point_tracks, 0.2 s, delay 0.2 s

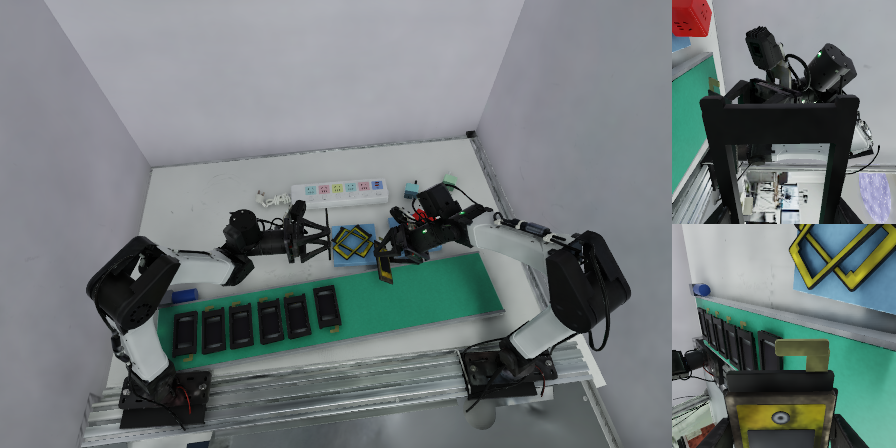R 123 76 929, -74 40 54, 66 33 67, 55. L -26 34 878, 100 -7 3, -1 -56 -83, 56. Camera 967, -3 -54 -84
0: (428.8, 236.4, 0.864)
1: (377.0, 250.9, 0.903)
2: (394.6, 259.2, 0.954)
10: (272.8, 242.3, 0.874)
11: (324.2, 229.6, 0.846)
12: (325.3, 247.2, 0.909)

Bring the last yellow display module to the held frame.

0: (417.7, 229.8, 0.880)
1: (364.5, 232.7, 0.881)
2: (369.7, 244.5, 0.929)
10: (272.7, 242.4, 0.874)
11: (324.2, 231.6, 0.853)
12: (325.1, 245.6, 0.903)
